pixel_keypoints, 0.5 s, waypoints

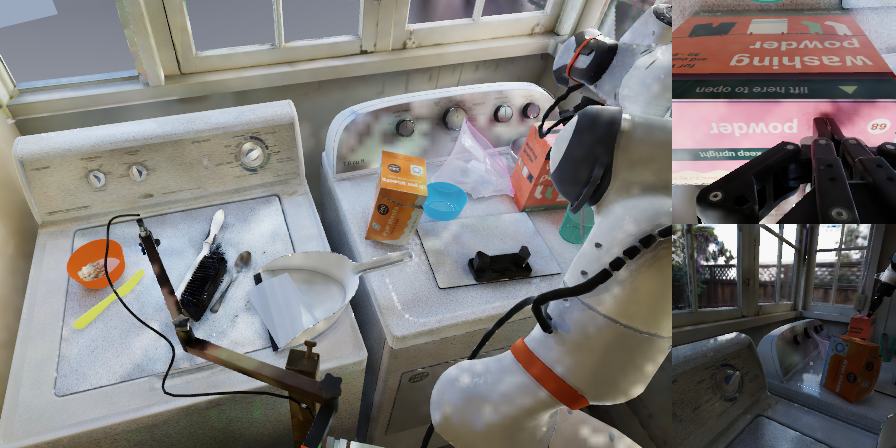R 544 -206 1077, -2 39 92, -100 8 -5, 0. Camera 869, 2 -68 -73

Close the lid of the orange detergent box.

R761320509737368508729369508
